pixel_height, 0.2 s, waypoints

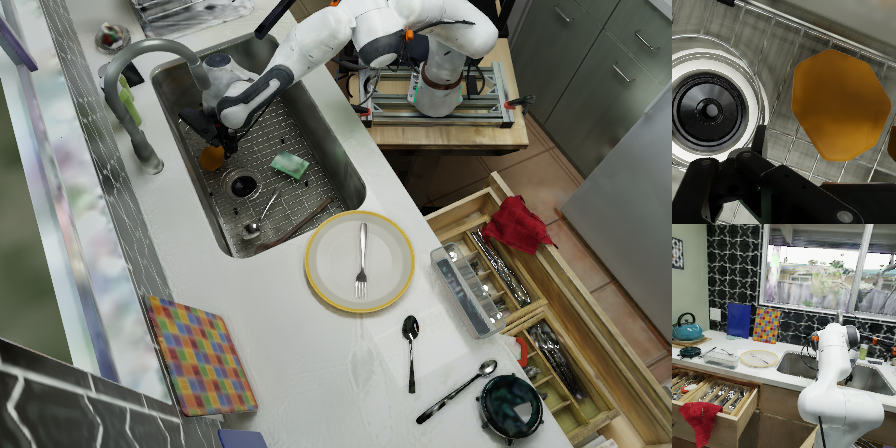R -375 1303 914, -19 97 -17, -73 -3 69, 88. Camera 1382, 0 89 45, 100 0 0

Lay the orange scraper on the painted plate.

R213158043499498504501
